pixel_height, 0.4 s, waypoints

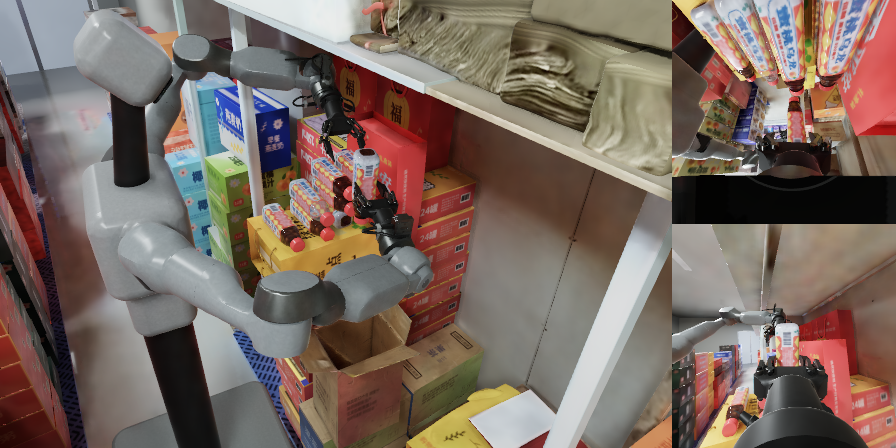R 74 603 1090, -26 -15 96, 96 4 26, 56. L 31 572 1176, 26 56 -79, 95 1 32, 83. Camera 1428, 0 55 83, 100 0 0

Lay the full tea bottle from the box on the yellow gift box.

R367180833504498499480 L352157859497500498501
